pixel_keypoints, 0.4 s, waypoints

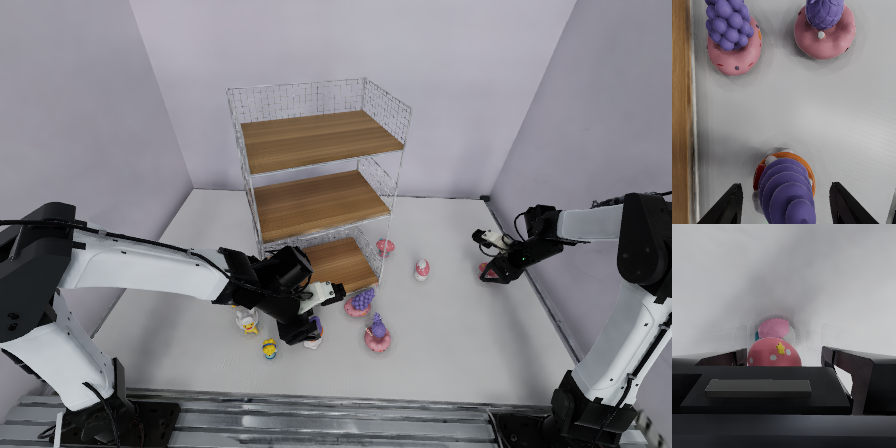R 422 131 826, -32 49 81, -73 43 -54, 59. L -52 218 653, 45 56 69, 30 63 -71, 55. Camera 672, 2 -75 -66

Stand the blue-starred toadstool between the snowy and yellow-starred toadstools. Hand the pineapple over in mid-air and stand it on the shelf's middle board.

R698519433663534447649560438 L437599406480655422467606431
